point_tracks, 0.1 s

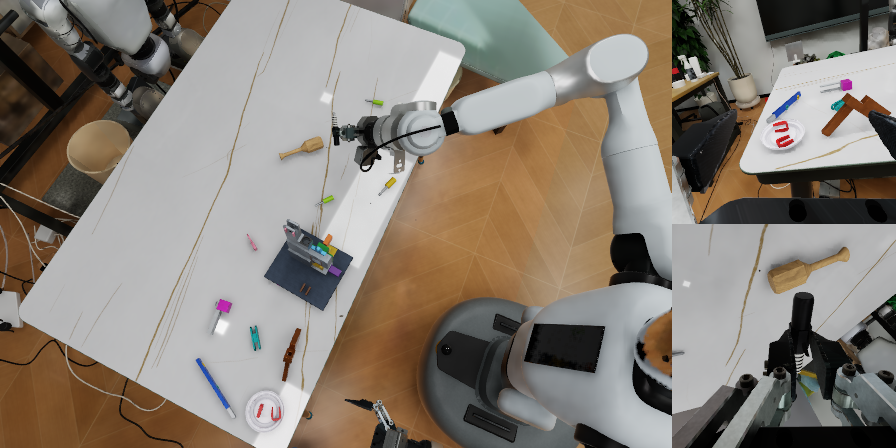R 5 -235 1088, -55 -18 82, -83 15 -53, 17. L 2 414 876, -94 -31 14, 33 -79 51, 102. Camera 1100, 0 -31 -95
0: (366.2, 132.7, 0.991)
1: (343.8, 132.2, 1.098)
2: (331.7, 132.8, 1.079)
10: (392.7, 446.3, 0.860)
11: (346.4, 395.0, 0.907)
12: (326.9, 455.9, 0.845)

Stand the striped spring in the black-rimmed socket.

0: (377.4, 161.0, 0.959)
1: (342.8, 155.3, 1.047)
2: (337.1, 157.1, 1.035)
